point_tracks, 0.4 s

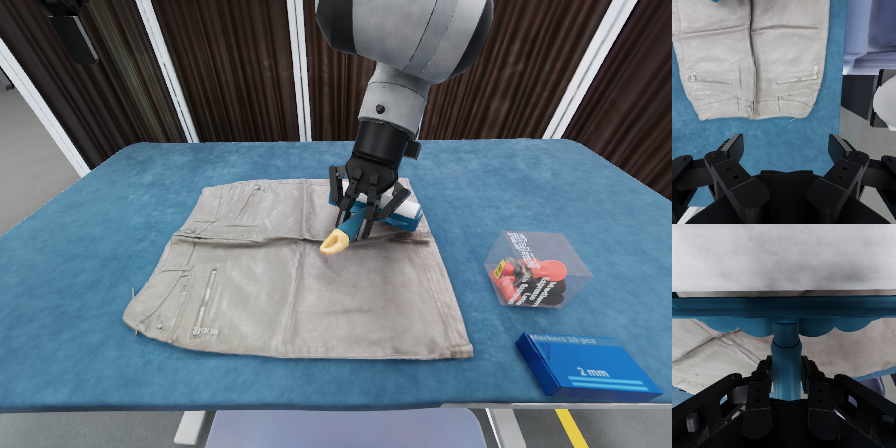R 28 3 427, -29 93 20, 86 35 -37, 27. L -249 -135 228, 0 74 67, -3 67 -74, 85. Camera 361, -1 -74 -67
0: (377.9, 151.9, 0.402)
1: (340.8, 220.9, 0.436)
2: (366.7, 231.3, 0.418)
10: (-112.1, -178.8, 0.148)
11: (-17.1, 83.7, 0.189)
12: (88.7, 54.9, 0.267)

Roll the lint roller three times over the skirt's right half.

0: (384.0, 174.5, 0.406)
1: (355.2, 244.2, 0.437)
2: (366.0, 248.9, 0.429)
